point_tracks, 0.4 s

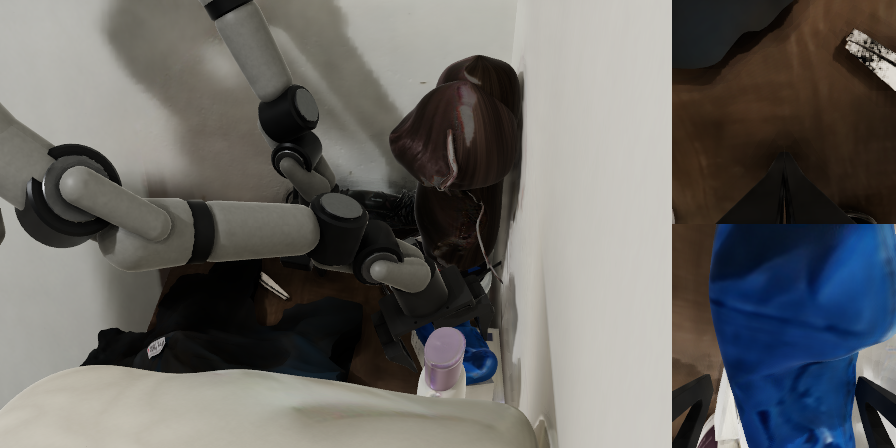R 135 150 1244, 36 70 62, 90 -42 -5, 89. L -19 63 1478, 3 82 57, -95 -15 27, 0. Camera 934, 0 -81 -59
0: (416.2, 281.9, 1.170)
1: (406.3, 366.4, 1.246)
2: (487.9, 328.9, 1.241)
10: (319.3, 198.5, 1.409)
11: (316.0, 266.8, 1.481)
12: (329.2, 269.0, 1.475)

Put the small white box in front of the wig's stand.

0: (421.4, 294.6, 1.193)
1: (410.7, 376.2, 1.271)
2: (491.0, 339.8, 1.266)
10: (316.9, 184.6, 1.399)
11: (313.6, 254.0, 1.470)
12: (326.9, 256.2, 1.465)
